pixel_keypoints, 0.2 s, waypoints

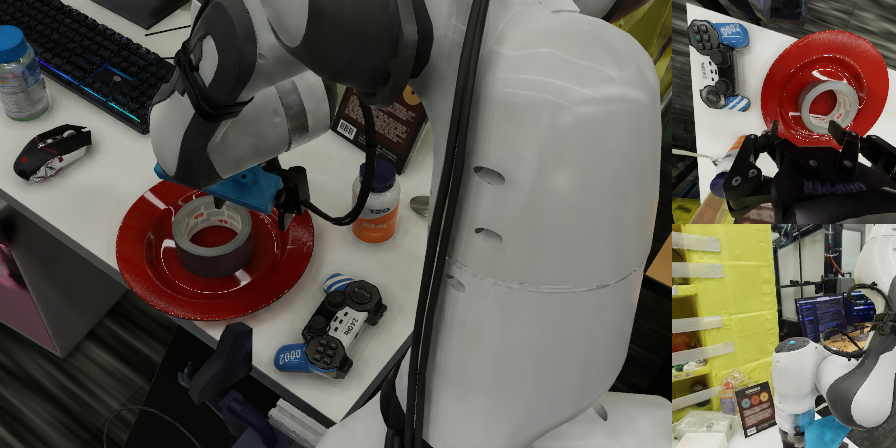R -106 -11 1043, -1 63 77, -92 -30 23, 86. Camera 875, 1 -63 -77

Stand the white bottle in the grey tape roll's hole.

R463325461508448466424420462
